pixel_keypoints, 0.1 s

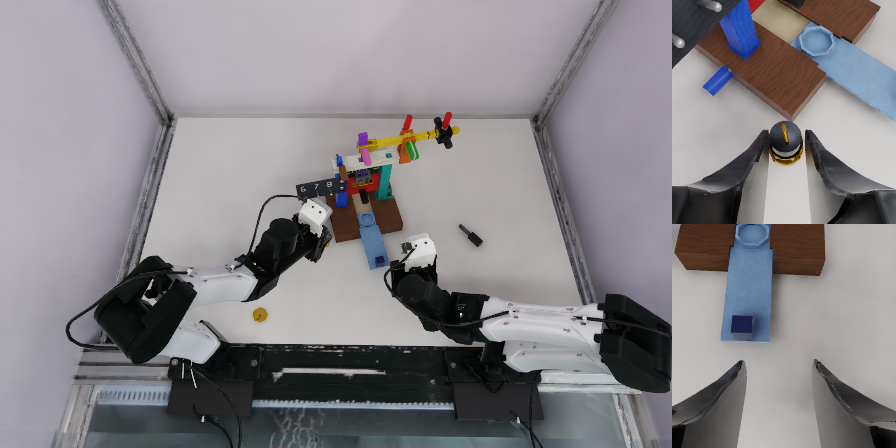R 154 97 956, -20 -59 78, 97 -24 7, 46. L -29 21 1003, 59 -46 66, 77 56 -31, 22. Camera 990, -1 -49 -87

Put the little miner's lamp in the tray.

R570627524538570514568561518 L479544497511502498503497491
